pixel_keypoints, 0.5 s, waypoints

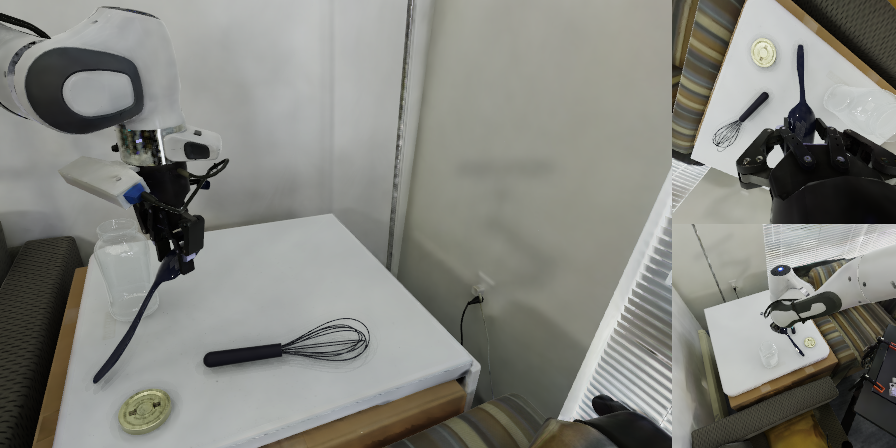R -251 58 625, -3 89 46, -82 -28 50, 53. Camera 492, 4 -89 -45

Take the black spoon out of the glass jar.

R344522582360622589348610558
